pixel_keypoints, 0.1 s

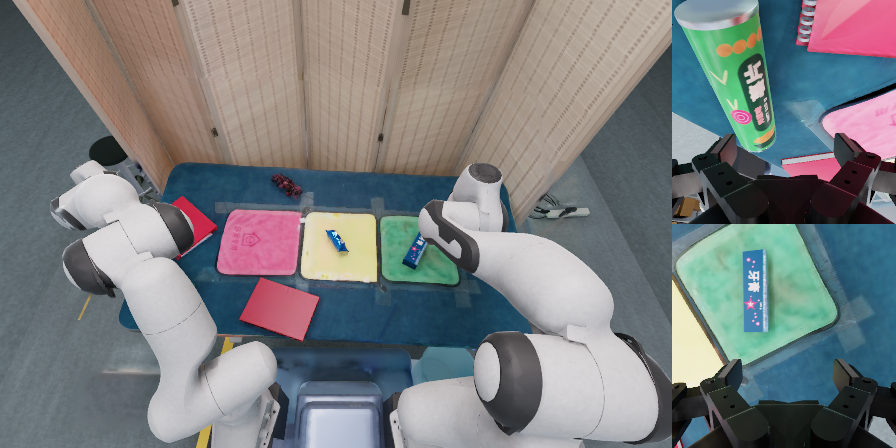R 322 50 1021, 1 49 87, 87 43 -25, 80. L -561 84 1125, 46 74 49, 60 -67 45, 85. Camera 1123, 2 -55 -84

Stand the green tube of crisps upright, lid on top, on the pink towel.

R619495500593515499623535501 L291498506331523501306553504
